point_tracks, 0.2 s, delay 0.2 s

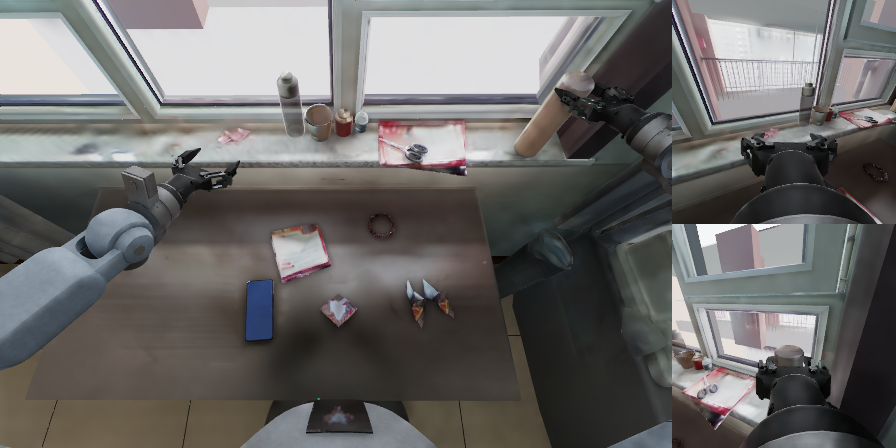R 521 -305 726, -33 -71 63, 94 -31 14, 65. L -272 -162 767, 32 -62 71, 94 31 -15, 103. Camera 906, -1 -43 -91
0: (617.5, 113.6, 0.650)
1: (554.5, 91.7, 0.720)
2: (586.5, 82.2, 0.732)
10: (187.0, 182.1, 0.681)
11: (243.6, 162.3, 0.757)
12: (197.3, 147.6, 0.776)

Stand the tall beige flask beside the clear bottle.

0: (604.7, 106.5, 0.619)
1: (548.0, 81.8, 0.690)
2: (565.1, 76.5, 0.697)
10: (187.1, 182.1, 0.681)
11: (243.7, 162.4, 0.757)
12: (197.3, 147.6, 0.776)
